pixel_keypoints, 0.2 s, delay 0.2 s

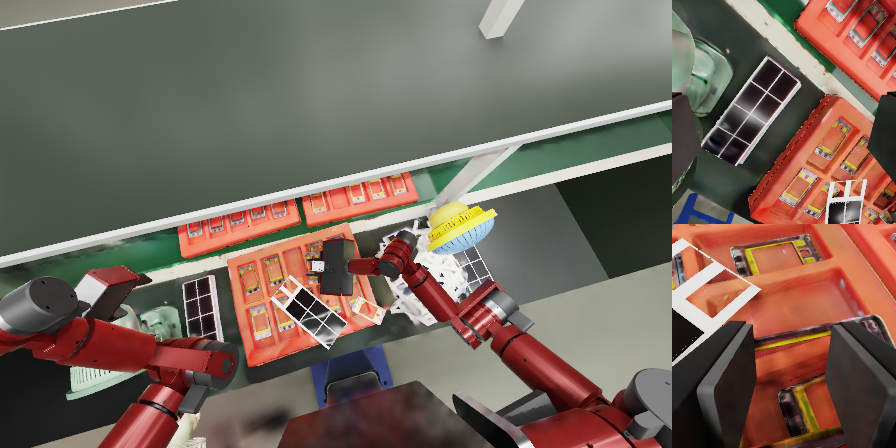R -70 133 789, -71 13 70, 5 -97 23, 31. L -460 160 584, -8 5 100, 57 -82 9, 78. Camera 904, 0 -31 -95

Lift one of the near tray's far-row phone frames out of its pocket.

R528585485497599489501569496
